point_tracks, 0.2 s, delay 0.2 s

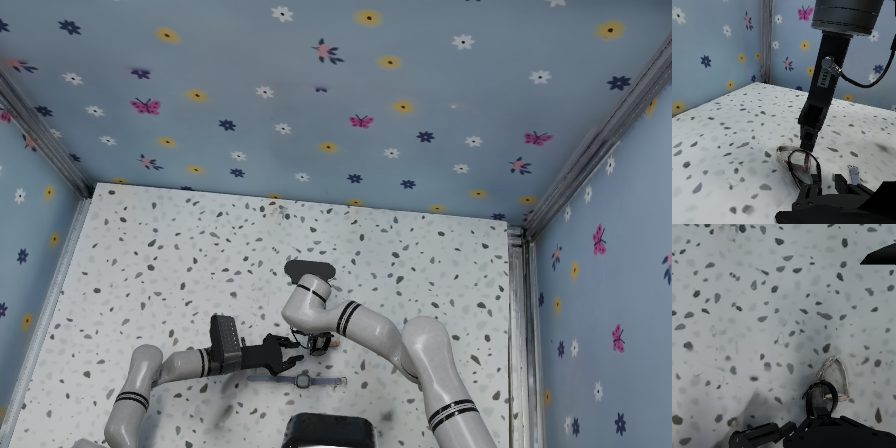R -48 243 1232, -1 36 93, 99 10 -3, 0. L -89 283 1238, 86 1 51, 28 83 -48, 24. Camera 1305, 2 -43 -90
0: (312.6, 323.5, 1.121)
1: (309.6, 333.7, 1.233)
2: (318.6, 334.7, 1.232)
10: (244.7, 357.8, 1.176)
11: (298.1, 361.0, 1.227)
12: (293.3, 342.6, 1.248)

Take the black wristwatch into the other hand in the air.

0: (312.6, 323.6, 1.120)
1: (309.6, 333.8, 1.233)
2: (318.6, 334.8, 1.232)
10: (247.1, 361.2, 1.185)
11: (300.8, 362.4, 1.233)
12: (295.7, 344.5, 1.254)
